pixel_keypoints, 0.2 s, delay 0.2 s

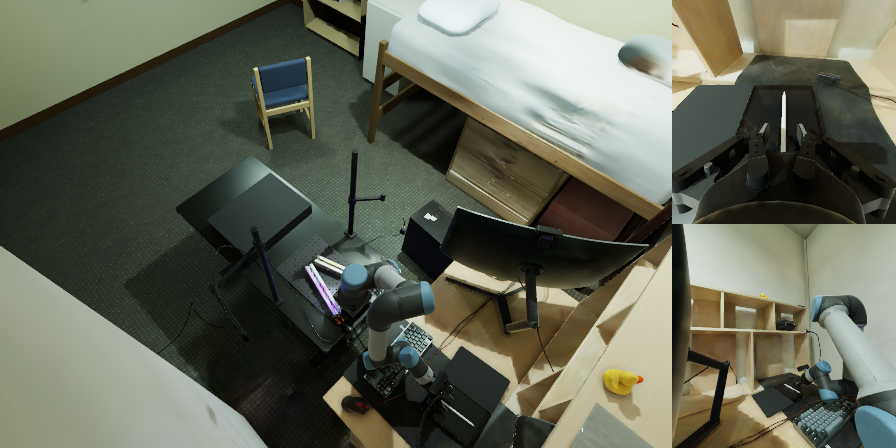R 469 752 1668, 62 75 21, -63 64 -43, 44. Camera 1871, 0 -56 -83

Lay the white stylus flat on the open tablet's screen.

R592731490615745495602774486
